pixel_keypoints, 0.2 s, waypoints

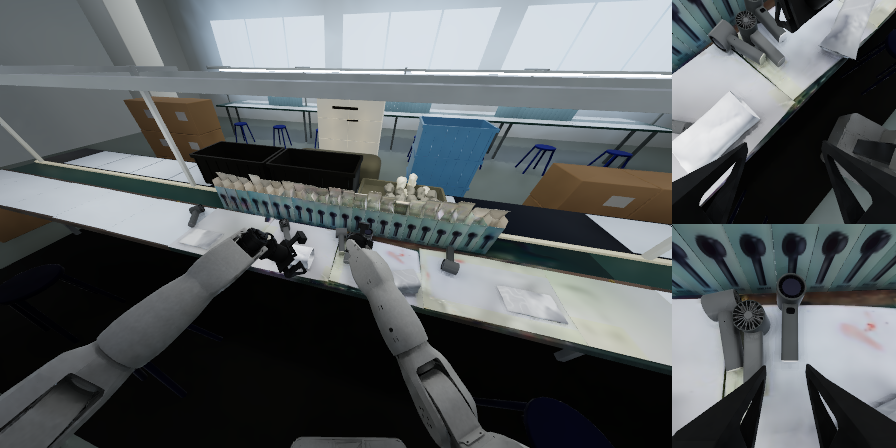R 113 106 852, 18 15 97, 96 19 -21, 46. L -139 145 702, 49 45 74, 49 56 -66, 89. Base. Camera 724, 1 -77 -64

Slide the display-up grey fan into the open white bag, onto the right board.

R524535516518533516534538513 L440542500469574500458544500 B500500500
